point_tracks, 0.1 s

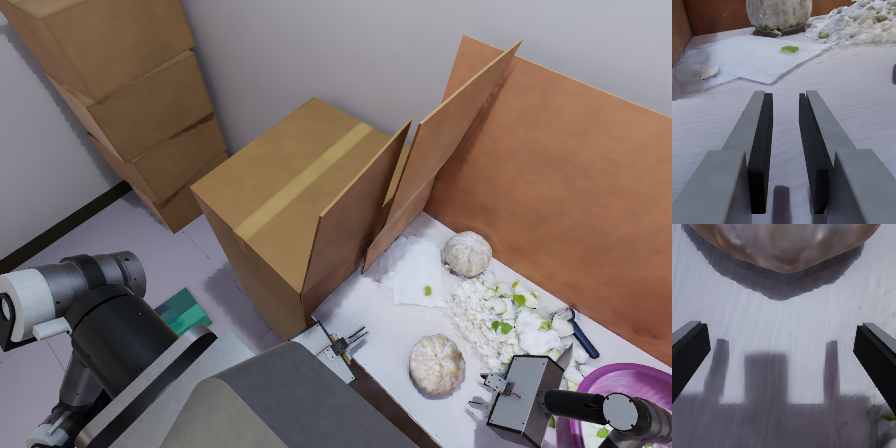R 312 360 756, -33 31 89, 57 -69 45, 60. L 62 258 830, 79 -38 48, 58 73 -37, 10. Camera 882, 0 -56 -83
0: (525.5, 397.6, 0.649)
1: (473.1, 407.7, 0.737)
2: (487.2, 374.1, 0.774)
10: (321.3, 361.4, 0.773)
11: (366.0, 337.9, 0.825)
12: (358.3, 327.2, 0.836)

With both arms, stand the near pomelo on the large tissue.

0: (525.8, 396.4, 0.649)
1: (473.4, 406.6, 0.738)
2: (487.6, 373.1, 0.774)
10: (341.9, 356.9, 0.772)
11: (386.6, 337.1, 0.823)
12: (379.2, 327.0, 0.837)
